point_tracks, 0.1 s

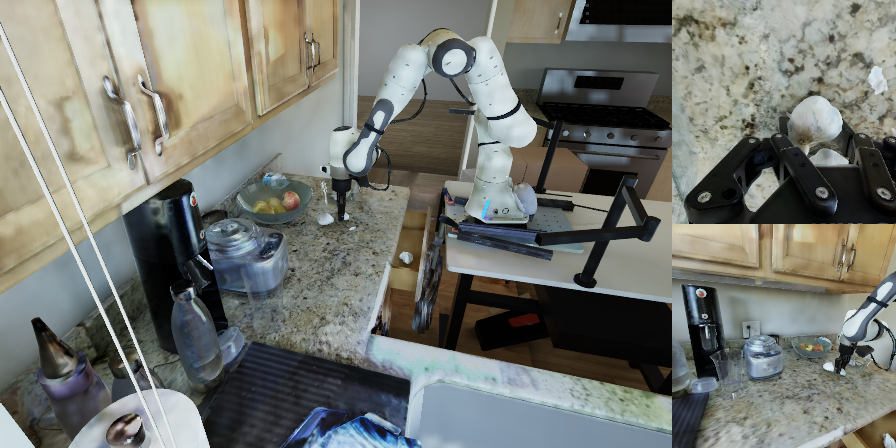R 20 -33 1467, 0 86 51, -1 51 -86, 48. Camera 751, 0 -86 -52
0: (341.3, 187.9, 1.405)
1: (341.0, 211.4, 1.496)
2: (341.1, 220.0, 1.438)

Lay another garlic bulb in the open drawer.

0: (341.5, 187.6, 1.405)
1: (341.3, 213.7, 1.478)
2: (341.4, 217.1, 1.455)
